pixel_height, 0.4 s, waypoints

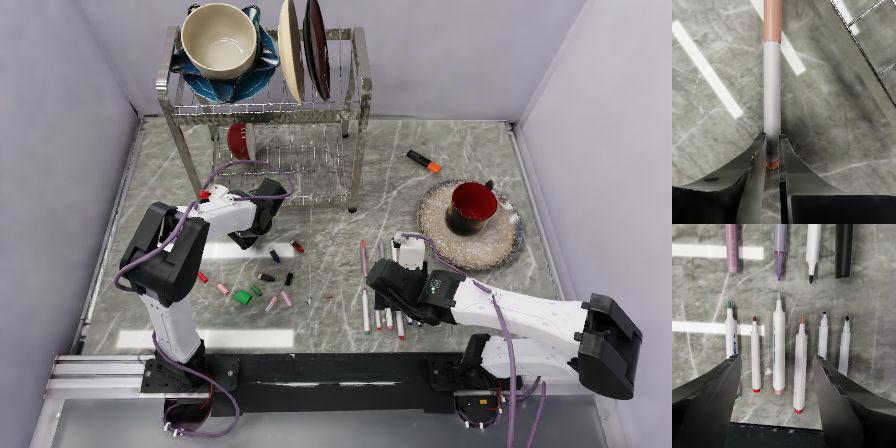R 150 880 337, -7 78 62, 100 5 6, 60. L -225 938 500, -55 76 34, 53 0 85, 12. Camera 956, 2 87 50, 100 -2 0

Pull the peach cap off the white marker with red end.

R362278099502491515501 L236235081505509488488
